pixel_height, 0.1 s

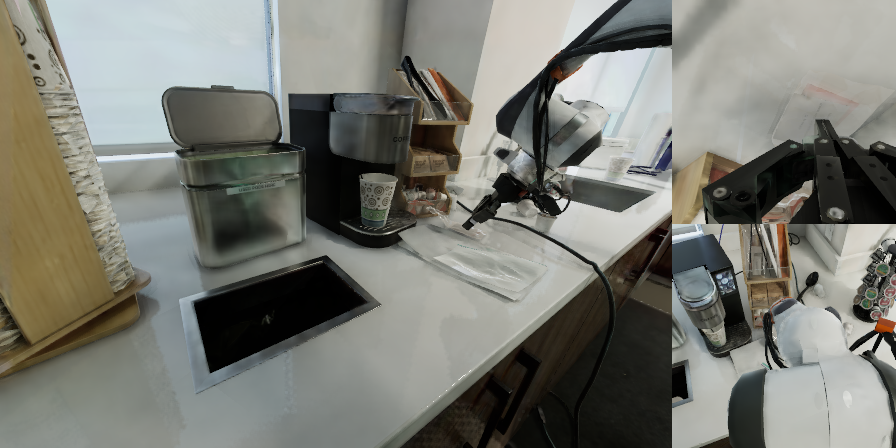R 371 297 665, -45 87 21, -44 -2 -90, 0. Camera 316, 2 42 91, 100 -4 0

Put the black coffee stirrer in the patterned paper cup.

R466226016502500500501
